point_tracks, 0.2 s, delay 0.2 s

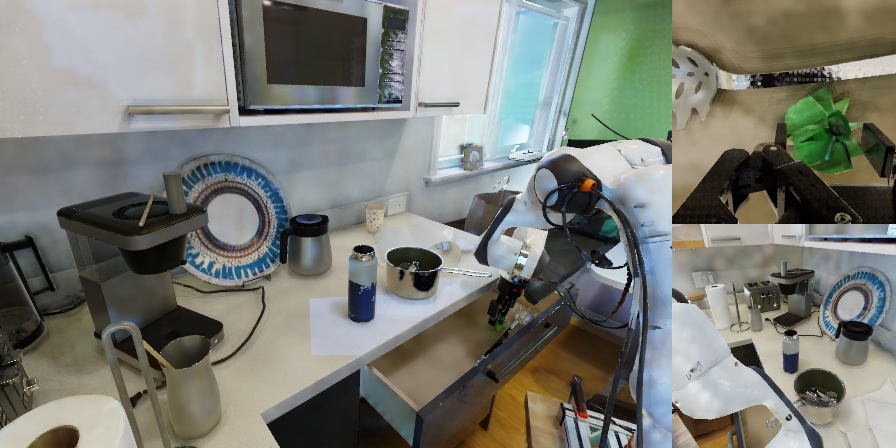R 535 319 1107, -12 91 40, -80 15 -58, 59. Camera 558, 0 -93 -36
0: (508.7, 289.9, 1.059)
1: (503.0, 316.1, 1.130)
2: (490.7, 323.7, 1.084)

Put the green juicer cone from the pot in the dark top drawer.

0: (509.2, 290.0, 1.059)
1: (502.0, 315.5, 1.132)
2: (491.2, 322.7, 1.091)
